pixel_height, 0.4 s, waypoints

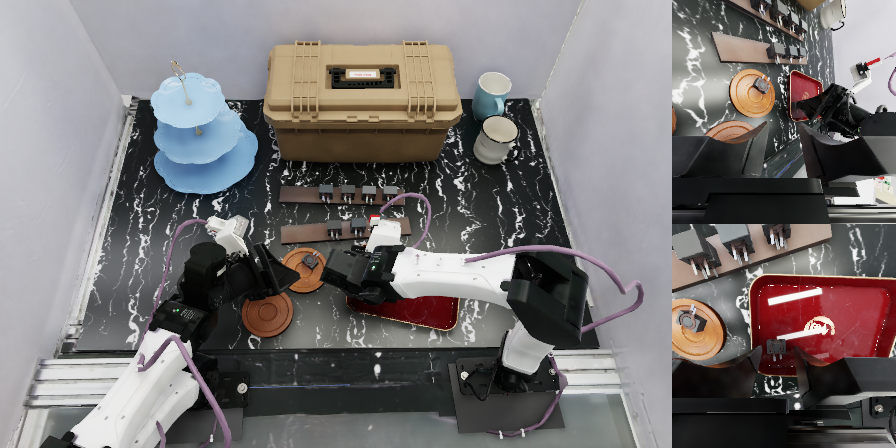R 77 898 362, 10 81 57, 98 0 -17, 52. L -101 830 352, 62 46 63, 69 -71 -16, 49. Camera 946, 0 87 49, 100 0 0

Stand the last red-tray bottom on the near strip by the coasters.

R371284052501499501501 L285272124502500500501
